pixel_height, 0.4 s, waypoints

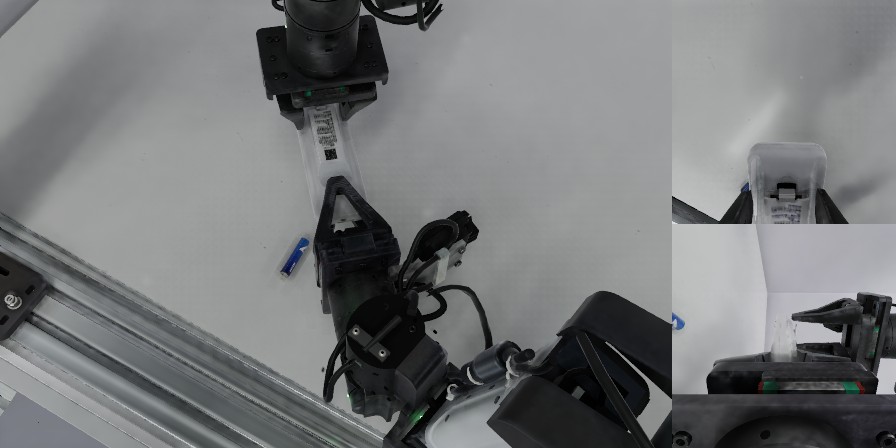R 7 608 354, -19 2 98, 0 -100 2, 22. L -11 586 434, -2 100 4, 98 2 18, 37. Camera 703, 1 88 47, 100 -1 0

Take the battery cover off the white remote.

R340198095500500500478 L321112116500500500497
